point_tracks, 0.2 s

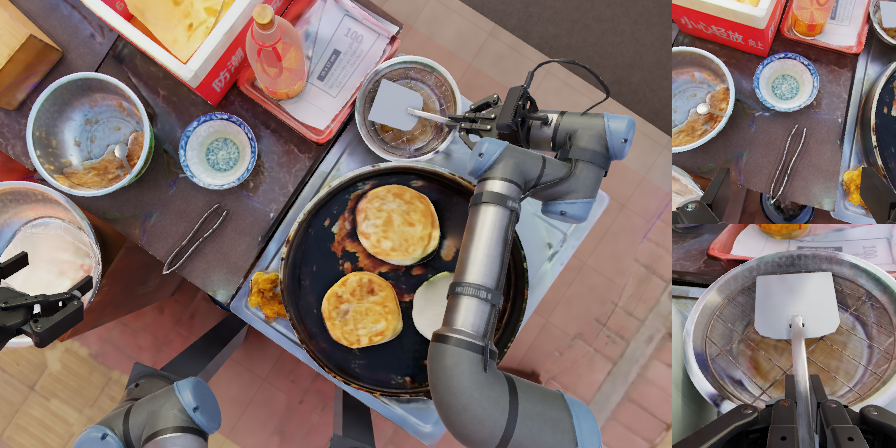R 254 -222 868, -72 -25 64, 36 -93 4, 12. L -369 60 534, 19 -44 88, 94 33 -4, 88. Camera 953, -2 0 -100
0: (508.3, 127.2, 0.791)
1: (450.4, 128.7, 0.868)
2: (455.5, 115.2, 0.869)
10: (-29.6, 329.3, 0.429)
11: (96.6, 282.5, 0.532)
12: (22.8, 255.2, 0.536)

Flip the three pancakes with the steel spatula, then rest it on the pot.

0: (508.0, 127.9, 0.795)
1: (451.4, 126.8, 0.872)
2: (454.6, 118.4, 0.873)
